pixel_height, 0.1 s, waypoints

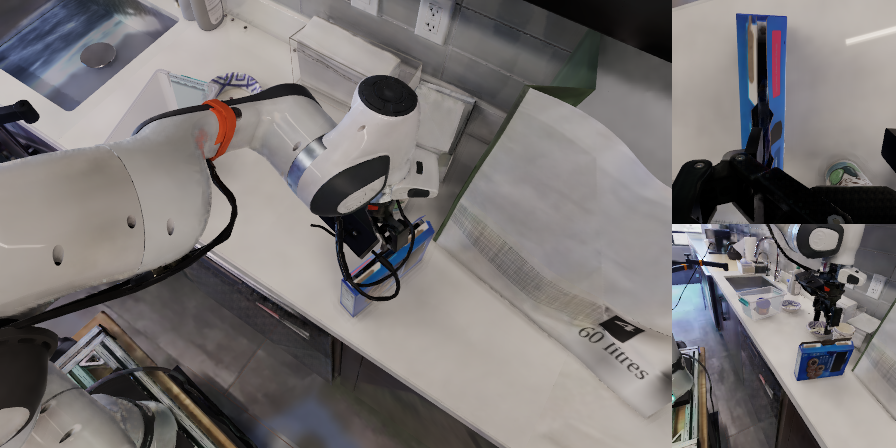R 61 754 374, 0 100 0, -65 0 76, 88. Camera 949, 1 89 45, 100 -1 0

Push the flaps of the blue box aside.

R369236166501502500501
